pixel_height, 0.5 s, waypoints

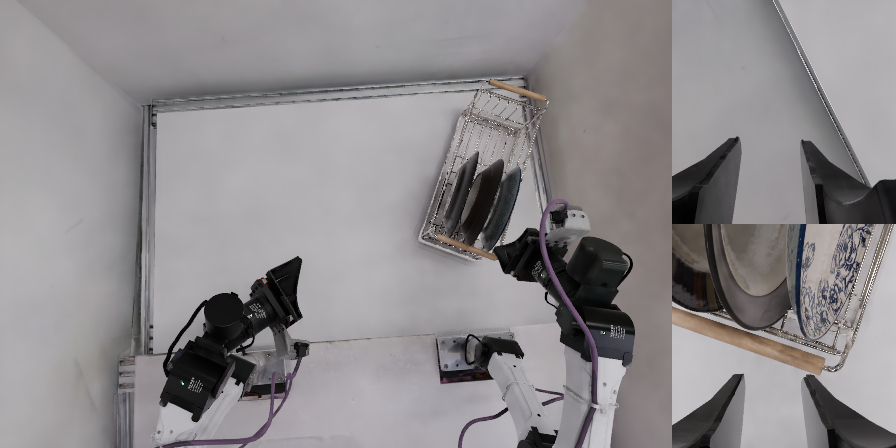R 359 754 77, -14 74 66, 97 25 -7, 31. L -83 707 35, 71 51 49, -41 86 -30, 31. Camera 1031, 0 98 17, 100 0 0

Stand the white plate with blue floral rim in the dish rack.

R507257285500499498501 L294269324500500500499
